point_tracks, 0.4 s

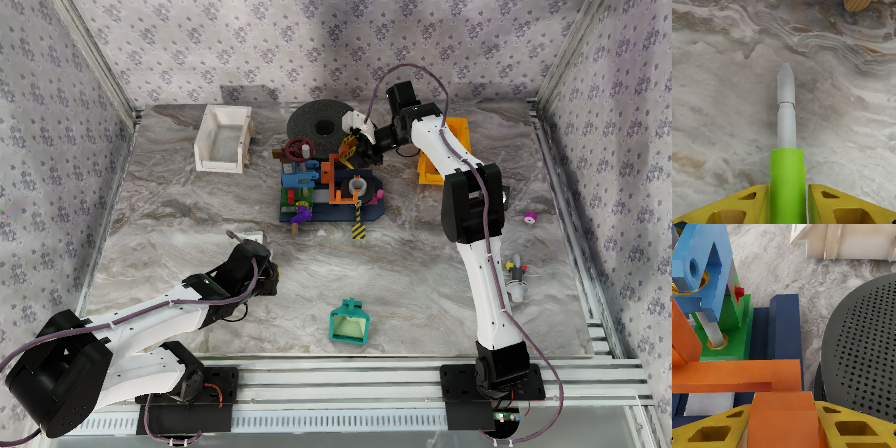R 20 -165 1057, -86 26 43, -1 -86 50, 20. L -154 106 981, 21 -12 97, 97 -7 -22, 13. Camera 947, -1 -49 -87
0: (390.5, 137.4, 1.006)
1: (344.4, 161.3, 1.047)
2: (344.1, 148.2, 1.067)
10: (243.7, 285.4, 0.865)
11: (273.3, 271.5, 0.977)
12: (259.2, 272.2, 0.985)

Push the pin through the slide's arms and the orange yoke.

0: (390.5, 137.4, 1.006)
1: (344.3, 159.0, 1.051)
2: (344.2, 150.5, 1.064)
10: (250.9, 271.5, 0.852)
11: (282.4, 253.7, 0.959)
12: (274.2, 254.8, 0.966)
